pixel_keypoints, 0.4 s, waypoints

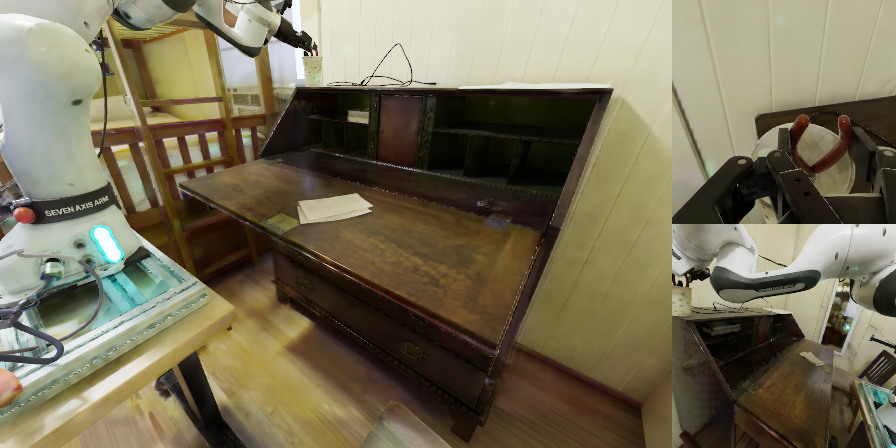R -101 -727 1121, 74 8 67, 60 36 -71, 48. Camera 282, -2 -88 -47

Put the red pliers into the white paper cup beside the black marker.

R452221507474244495478243521
